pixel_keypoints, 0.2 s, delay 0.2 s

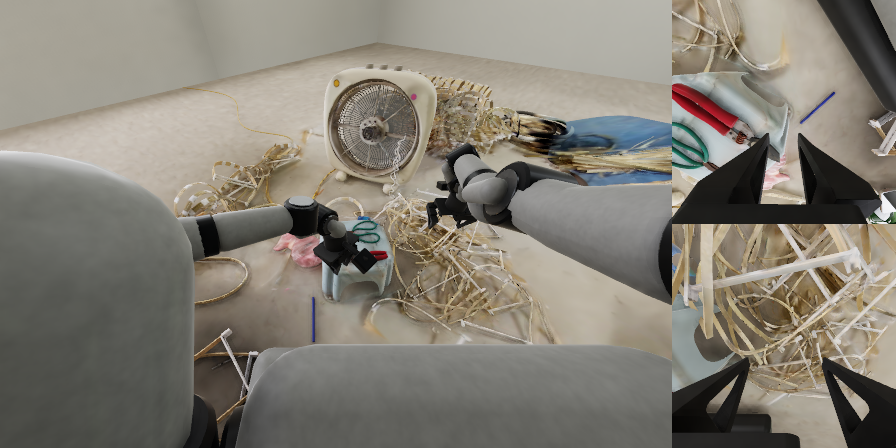R 346 4 758, 0 64 77, 100 -2 2, 89. L 11 115 635, 11 75 65, -69 53 -49, 35. Base. Camera 733, 0 -70 -72

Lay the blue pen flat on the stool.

R622461500 L492531495488582504503571487 B500500500
